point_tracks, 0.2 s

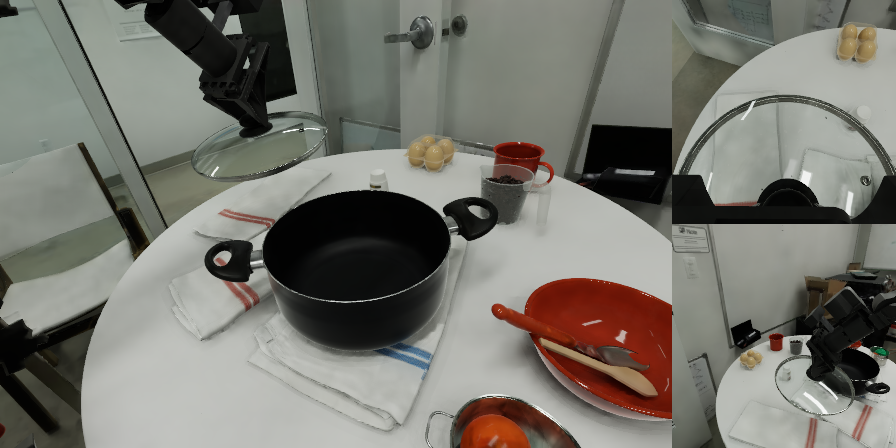R -143 -178 563, 44 26 86, 84 23 -50, 42. Camera 356, -11 -83 -54
0: (194.6, 73.7, 0.460)
1: (239.0, 118.2, 0.578)
2: (265.0, 120.8, 0.547)

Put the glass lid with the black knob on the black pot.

0: (204.9, 81.5, 0.425)
1: (263.3, 130.9, 0.528)
2: (271.5, 132.3, 0.516)
